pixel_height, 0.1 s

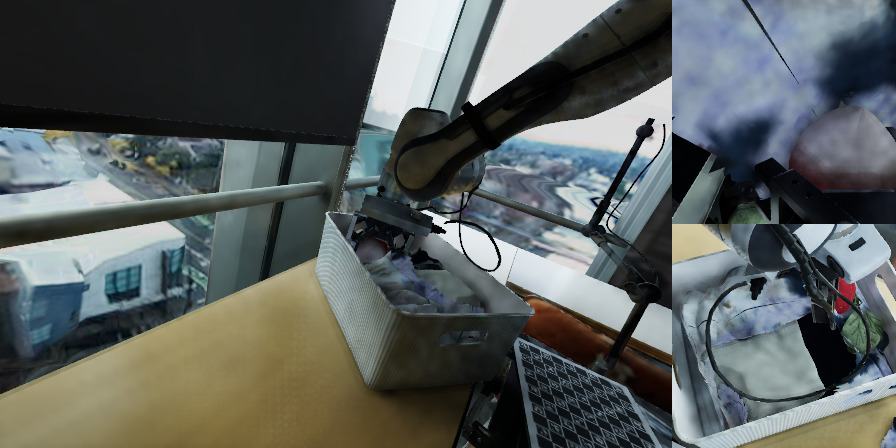R 164 318 676, -2 99 13, -98 -4 18, 75. Camera 408, 9 35 93, 97 -25 0

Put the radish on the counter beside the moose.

R365260079500499503459
